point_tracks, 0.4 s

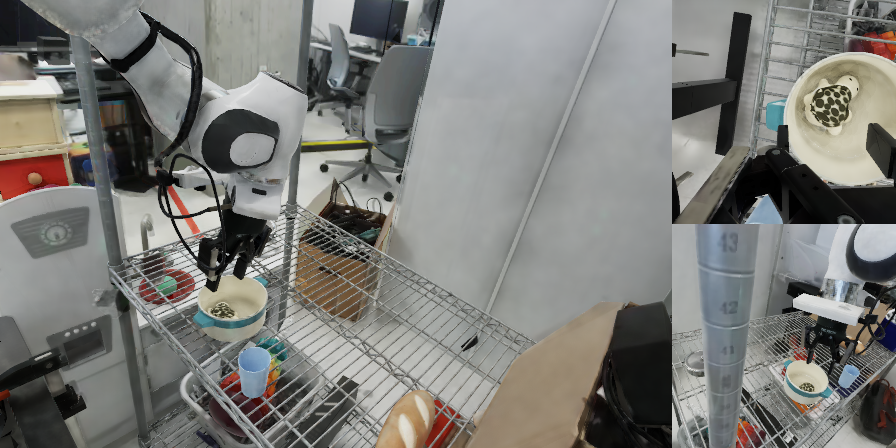R -189 95 707, -35 84 41, 50 -21 84, 61. Camera 563, 12 -86 -49
0: (243.8, 220.5, 0.657)
1: (208.0, 287.4, 0.673)
2: (242.1, 272.2, 0.741)

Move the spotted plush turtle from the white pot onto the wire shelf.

0: (248.0, 224.6, 0.675)
1: (210.9, 287.7, 0.694)
2: (246.3, 274.5, 0.760)
